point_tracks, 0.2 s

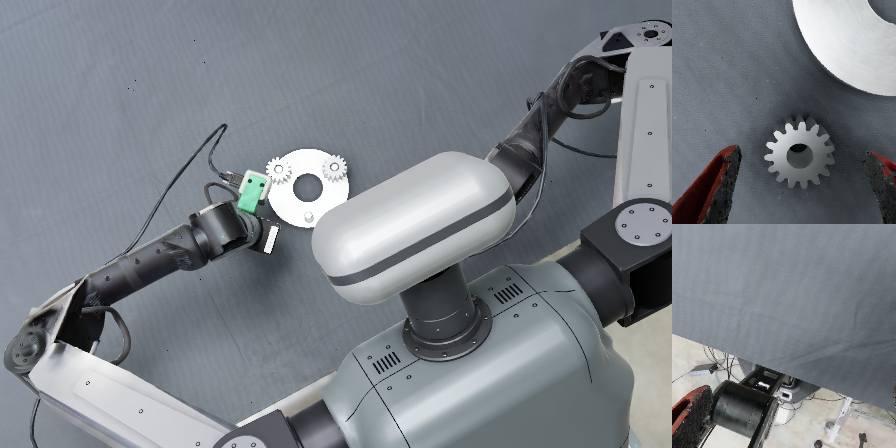R 180 32 1279, -20 40 89, 73 -55 41, 92. L -137 9 1356, 8 -2 100, 95 32 -7, 63. Camera 1368, 0 -23 -97
0: (482.0, 212.9, 1.171)
1: (429.0, 266.1, 1.256)
2: (477.8, 225.1, 1.302)
10: (236.9, 232.1, 1.237)
11: (275.5, 238.0, 1.354)
12: (227.2, 221.5, 1.359)

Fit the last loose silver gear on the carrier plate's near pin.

0: (482.0, 212.9, 1.171)
1: (428.8, 266.3, 1.255)
2: (477.9, 224.9, 1.302)
10: (237.8, 232.5, 1.243)
11: (274.6, 237.9, 1.360)
12: (229.7, 222.5, 1.365)
